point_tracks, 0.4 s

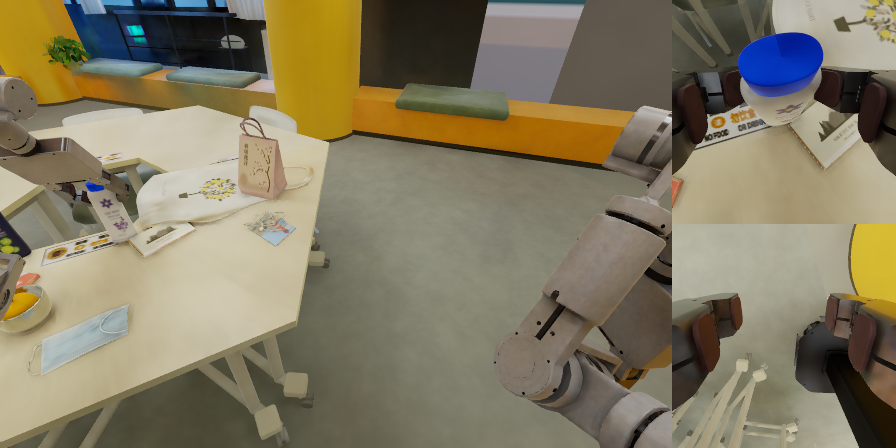R 448 282 618, 2 77 64, 2 64 -77, 101. L -675 -75 949, -8 31 95, 99 -11 12, 57. Base. Camera 677, -1 -78 -63
0: (599.1, 336.2, 0.542)
1: (550.9, 341.4, 0.665)
2: (586.9, 403.6, 0.572)
10: (81.1, 180.9, 0.836)
11: (122.2, 197.5, 0.954)
12: (94.4, 200.1, 0.945)
base: (0.000, 0.000, 0.000)

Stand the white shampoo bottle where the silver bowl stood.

0: (599.0, 336.1, 0.542)
1: (550.8, 341.3, 0.665)
2: (586.8, 403.6, 0.572)
10: (81.2, 181.3, 0.836)
11: (122.3, 197.9, 0.954)
12: (94.0, 200.5, 0.945)
